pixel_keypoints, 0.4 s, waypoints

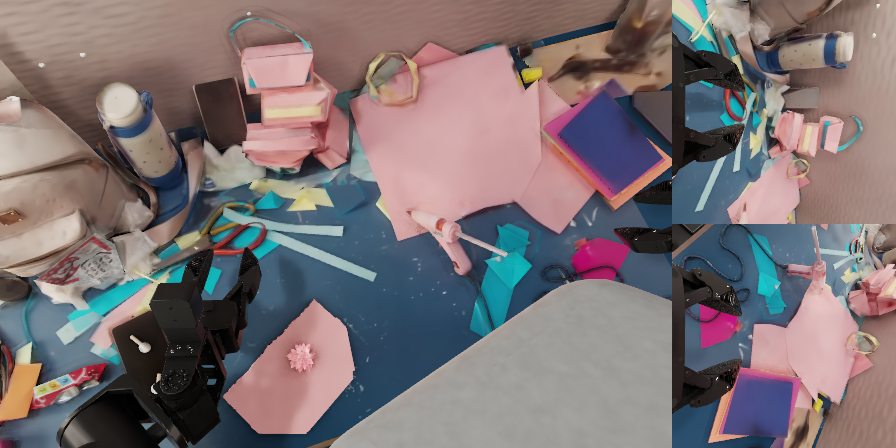R 452 -13 828, -45 -3 89, 62 -73 29, 65. L -163 45 810, 4 -67 74, 100 -3 -8, 49. Camera 873, 0 -36 -93

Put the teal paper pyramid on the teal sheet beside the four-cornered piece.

R865490500775519499803456501 L403563543461496527418468529
